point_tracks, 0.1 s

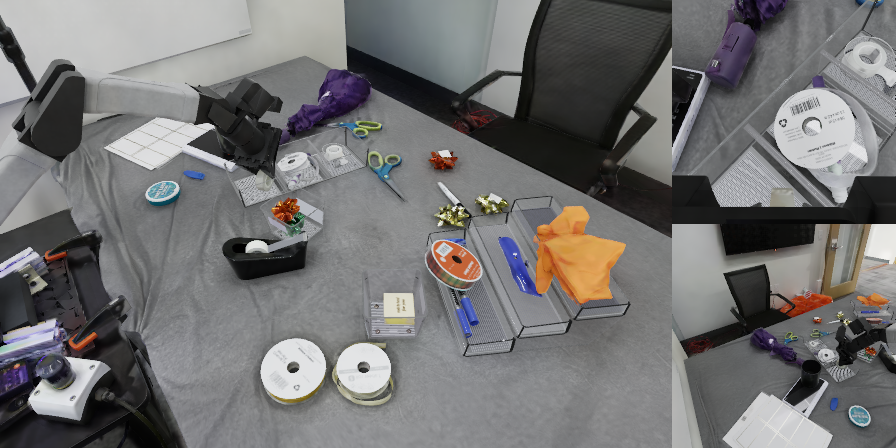R -167 -117 1013, 26 19 95, 93 22 -30, 35. Camera 624, -6 -74 -67
0: (240.7, 157.1, 0.900)
1: (254.5, 172.0, 1.022)
2: (275.3, 176.3, 1.005)

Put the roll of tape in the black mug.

0: (240.6, 157.1, 0.900)
1: (254.5, 172.1, 1.022)
2: (275.2, 176.4, 1.005)
